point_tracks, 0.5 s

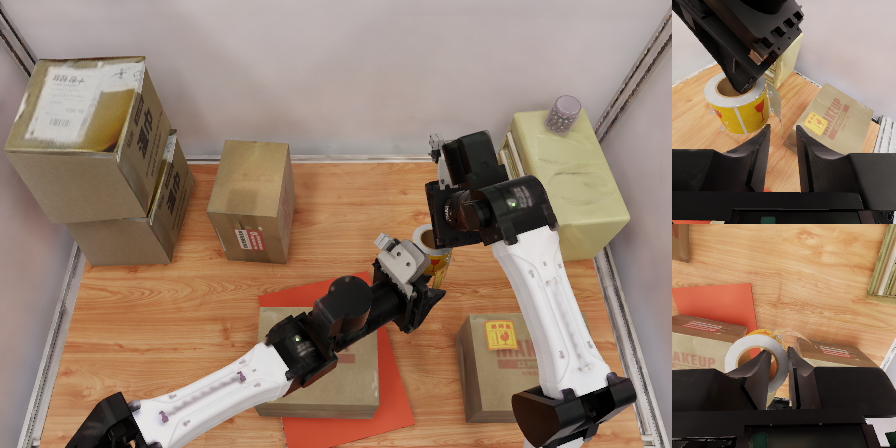R 176 18 848, -11 2 99, 98 -15 11, 21. L 149 94 809, 82 -42 38, 57 61 -56, 28. Camera 1027, -1 -49 -87
0: (472.1, 235.6, 0.729)
1: (432.5, 237.3, 0.846)
2: (456.7, 233.5, 0.851)
10: (370.7, 322.8, 0.763)
11: (443.4, 295.3, 0.795)
12: (422.5, 274.4, 0.822)

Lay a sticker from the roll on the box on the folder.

0: (472.2, 235.4, 0.729)
1: (438.6, 236.1, 0.847)
2: (450.7, 234.2, 0.849)
10: (379.5, 318.0, 0.773)
11: (450.2, 290.5, 0.807)
12: (429.0, 270.1, 0.834)
